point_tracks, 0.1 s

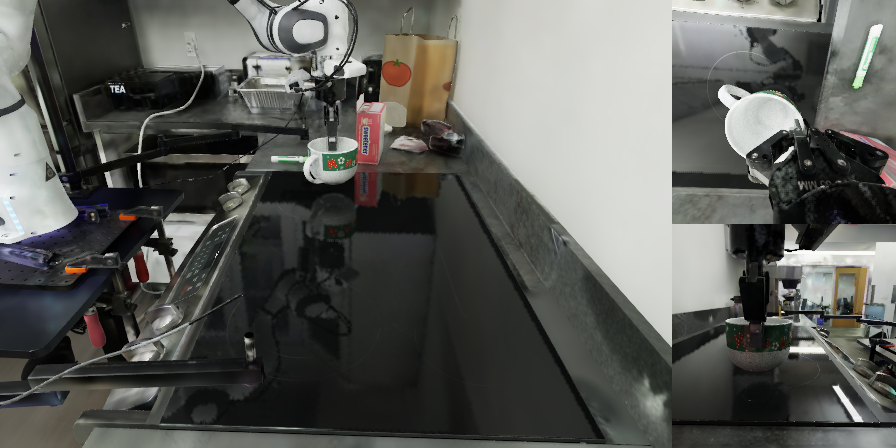R -10 -201 1095, 2 89 46, -3 -46 89, 5. Camera 445, 0 -88 -48
0: (330.9, 96.2, 1.039)
1: (332.2, 146.1, 1.083)
2: (332.1, 143.1, 1.106)

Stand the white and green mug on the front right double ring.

0: (329.7, 95.7, 0.988)
1: (329.8, 147.6, 1.037)
2: (330.4, 145.0, 1.054)
